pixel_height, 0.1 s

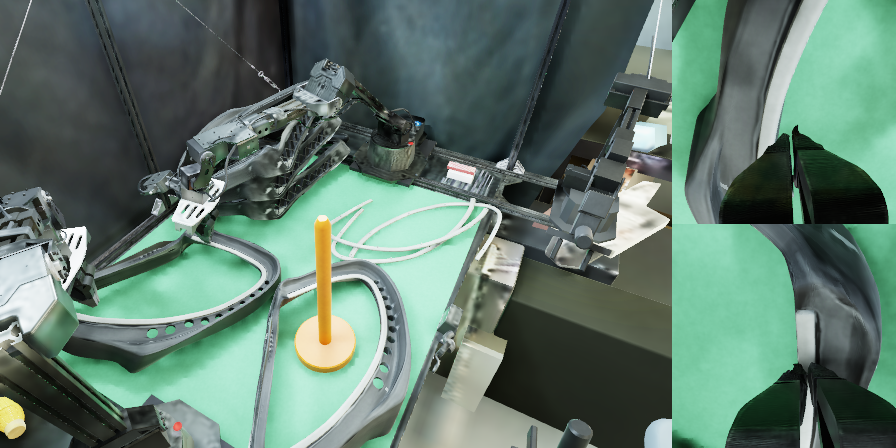R -275 641 644, -19 98 -3, 22 7 97, 0. L -424 601 446, -2 100 -1, -20 0 98, 0. Camera 723, 0 68 73, 100 -1 0

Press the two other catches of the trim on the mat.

R210241073502500498500 L078304118500498499500
